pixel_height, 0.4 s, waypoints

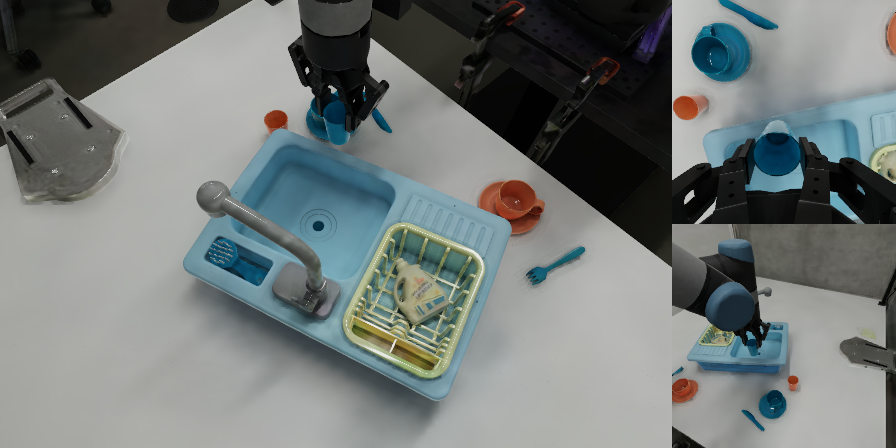R -7 488 412, 0 100 0, 79 0 -61, 38. Camera 685, -2 89 45, 100 2 0

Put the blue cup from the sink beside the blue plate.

R358076200500500500463
